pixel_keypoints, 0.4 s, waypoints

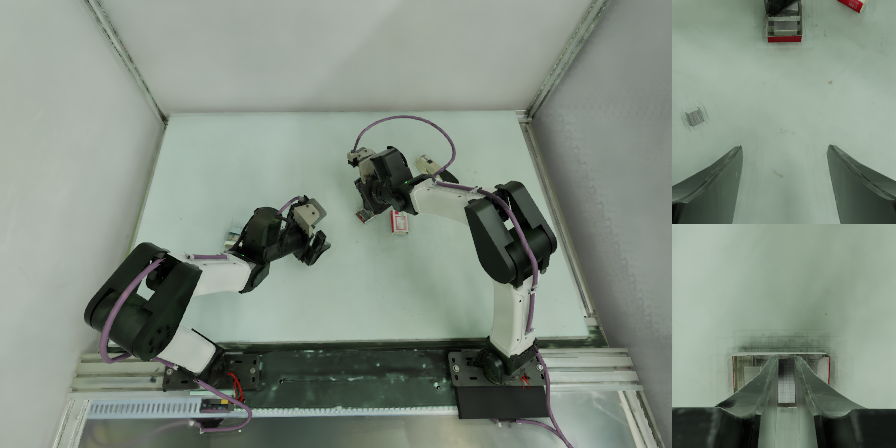R 86 -55 988, -41 -7 91, 77 -56 30, 12. L -41 28 900, 71 -30 63, 62 69 -38, 59. Camera 867, -1 -48 -88

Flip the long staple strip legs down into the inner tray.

R558472494531478499538471496 L444543500494536498473499502
